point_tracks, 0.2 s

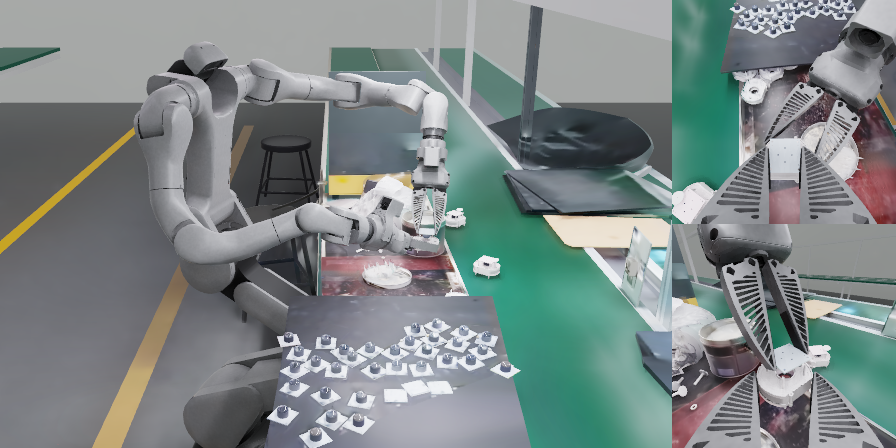R 229 53 1952, 66 16 73, 69 25 -68, 71. L 240 12 1949, -9 98 -17, -99 -7 12, 40. Camera 818, 0 -94 -34
0: (395.2, 237.5, 1.864)
1: (409.4, 239.4, 1.983)
2: (436.0, 248.6, 1.921)
10: (430.1, 184.4, 1.970)
11: (415.7, 227.8, 1.953)
12: (438.4, 229.3, 1.945)

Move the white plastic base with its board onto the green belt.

0: (395.6, 237.1, 1.863)
1: (413.2, 240.1, 1.974)
2: (433.1, 247.0, 1.928)
10: (430.1, 186.2, 1.972)
11: (417.9, 229.7, 1.954)
12: (436.2, 230.9, 1.949)
